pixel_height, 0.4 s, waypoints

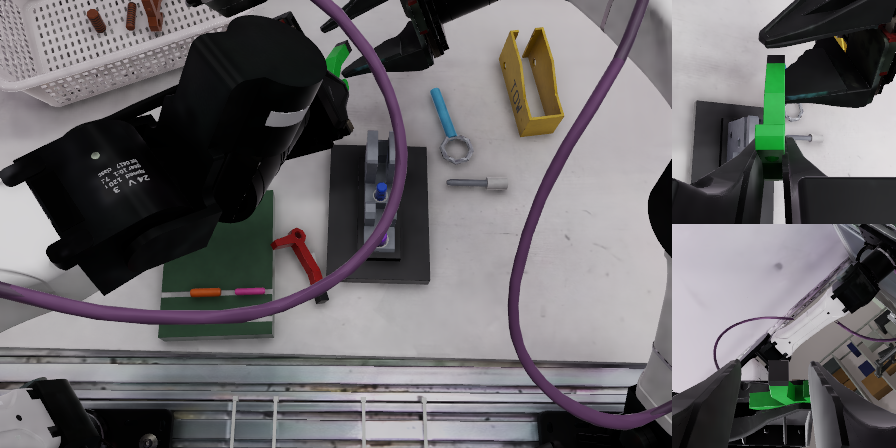R 4 455 356, -91 39 -17, 42 73 -54, 42. L -9 436 295, 27 44 85, 87 -50 -2, 12. Camera 690, -1 93 36, 100 1 0

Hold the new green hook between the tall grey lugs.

R344045235500499500458 L328088254500500500488
